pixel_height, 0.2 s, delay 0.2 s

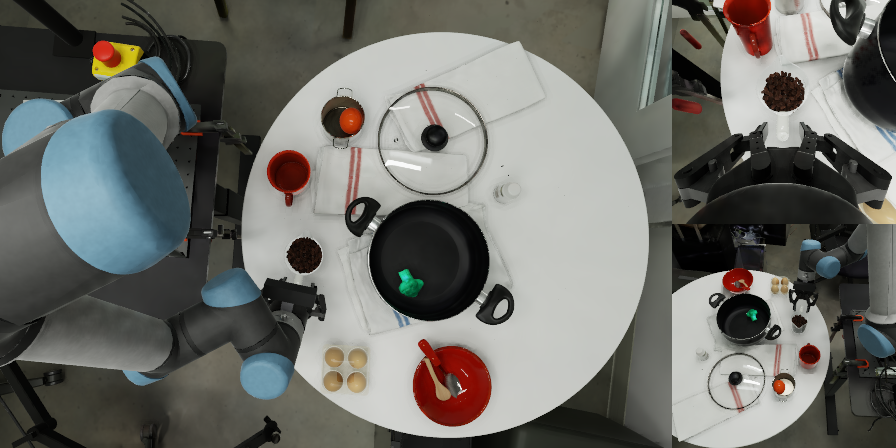R -81 988 -51, 9 91 41, 98 0 -21, 50. Camera 1058, 0 100 8, 100 0 0

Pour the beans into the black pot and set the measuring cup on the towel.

R298287070500500500460
